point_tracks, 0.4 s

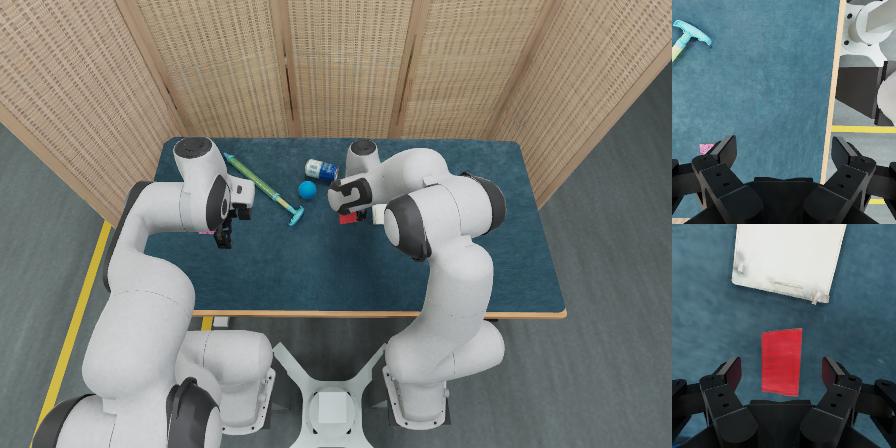R 71 -55 1316, -1 47 88, 23 86 -46, 72. L -276 17 994, -3 50 87, 2 87 -49, 85. Camera 1193, 1 -47 -88
0: (358.5, 189.2, 1.210)
1: (353.0, 197.4, 1.336)
2: (359.6, 219.6, 1.295)
10: (220.0, 205.9, 0.889)
11: (228.6, 248.4, 0.968)
12: (233.2, 213.3, 1.020)

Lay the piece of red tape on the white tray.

0: (356.3, 190.8, 1.232)
1: (351.3, 198.6, 1.359)
2: (357.4, 220.6, 1.317)
